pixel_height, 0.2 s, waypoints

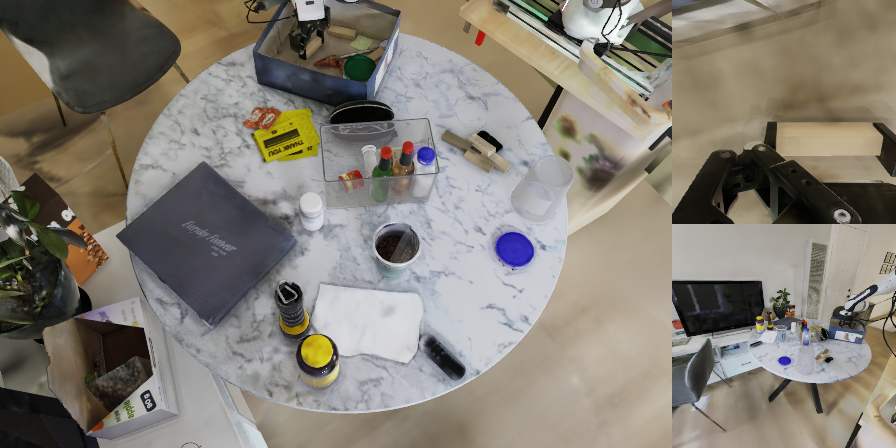R -66 1079 1086, 1 100 -2, 61 0 79, 73. Camera 1094, 0 89 45, 100 0 0

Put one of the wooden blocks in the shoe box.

R310049012502501501459
